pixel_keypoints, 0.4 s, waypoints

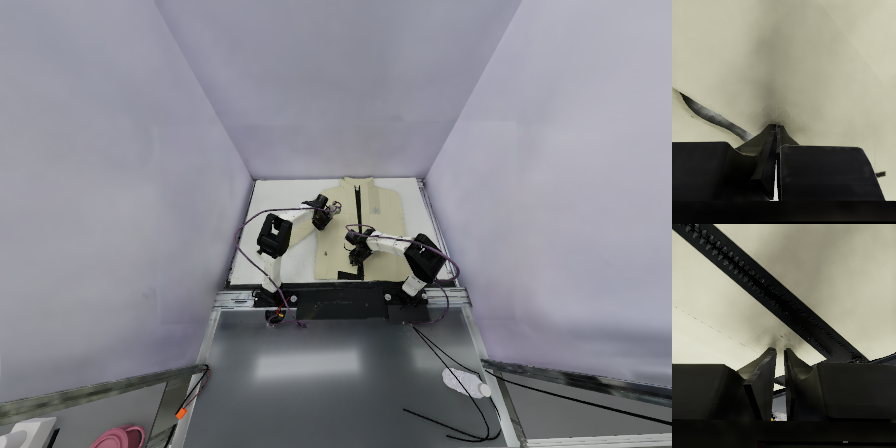R 90 199 964, -3 49 87, 65 68 -35, 7. L -77 28 1071, 29 30 91, 65 64 -42, 0. Camera 959, -1 -51 -86

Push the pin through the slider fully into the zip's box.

R520547498518558494519560500 L479498509489510509487506508
